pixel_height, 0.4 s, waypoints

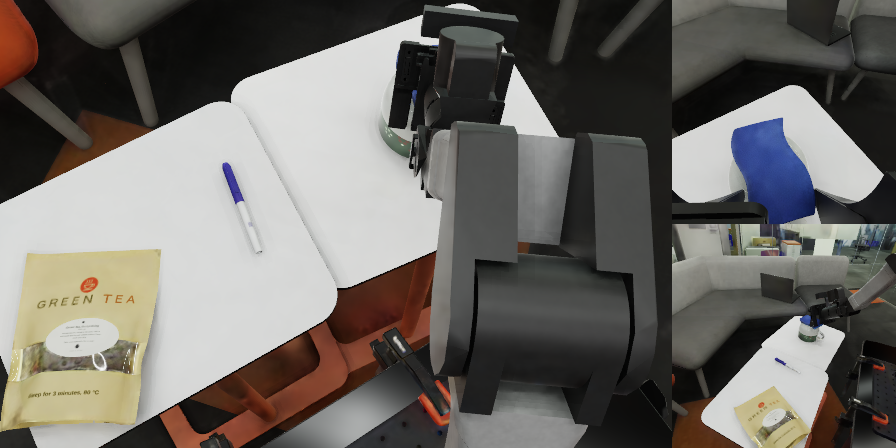R 135 643 413, 11 58 81, 99 0 -14, 74. Camera 750, 1 93 37, 100 -1 0

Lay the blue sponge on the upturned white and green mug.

R442121133499500500499
